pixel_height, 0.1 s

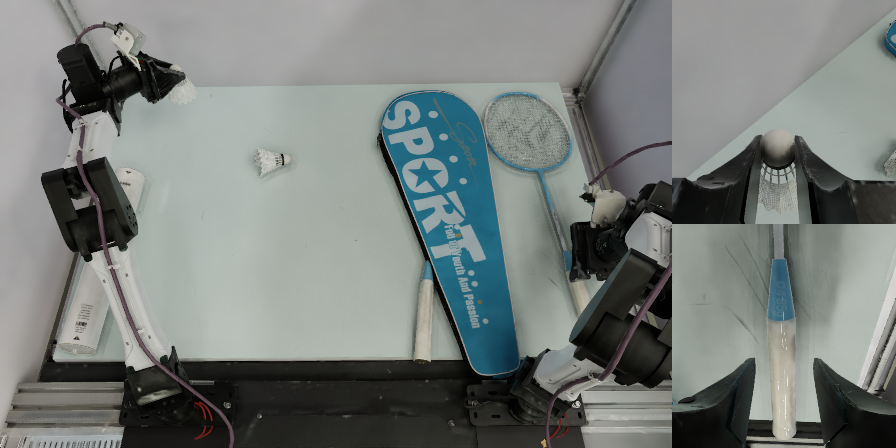R 454 891 411, -2 94 33, 100 1 4, 46. L -353 747 816, 70 9 71, 71 5 -71, 23. Camera 947, -2 86 51, 100 2 0

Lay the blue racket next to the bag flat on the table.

R583279026499499500499 L175071201500500500489
